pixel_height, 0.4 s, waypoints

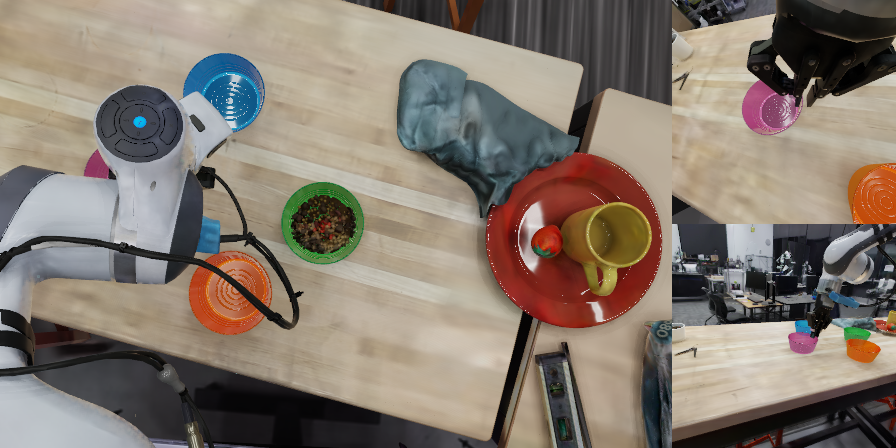R -242 773 100, -24 97 -2, 97 24 -7, 19. Camera 823, 0 100 5, 100 0 0

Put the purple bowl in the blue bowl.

R166181046504500499481
